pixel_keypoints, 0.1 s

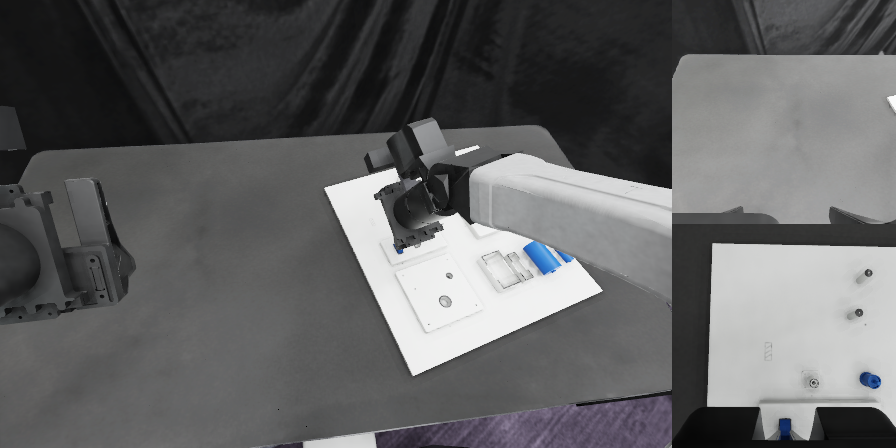R 115 37 579, -16 17 97, 93 -30 20, 7. L -245 47 321, -14 -24 96, 99 -10 12, 74. Camera 536, 4 -54 -84

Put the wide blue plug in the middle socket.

R596518499553536495575525502 L145678500303563500201579500
